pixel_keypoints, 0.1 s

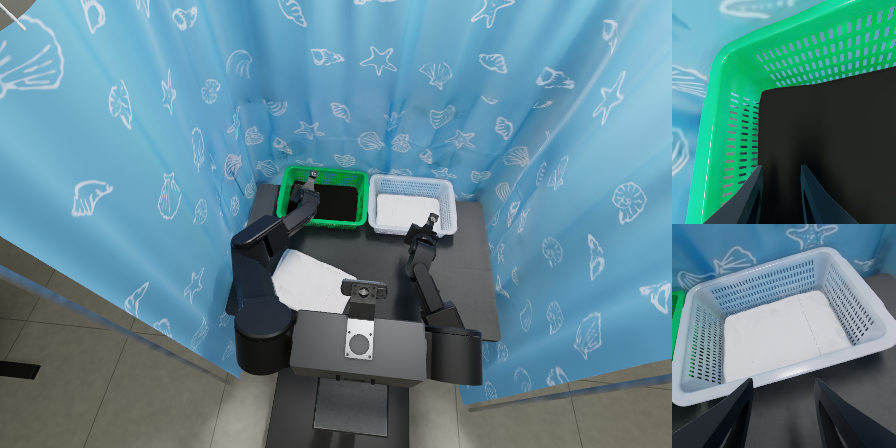R 298 17 1238, 16 -42 89, 93 37 1, 45. L -140 -127 1410, -24 -24 94, 90 31 31, 27. Camera 1257, 2 -51 -86

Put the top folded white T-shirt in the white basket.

R566548496559517498578531495 L473451467478446470465441472
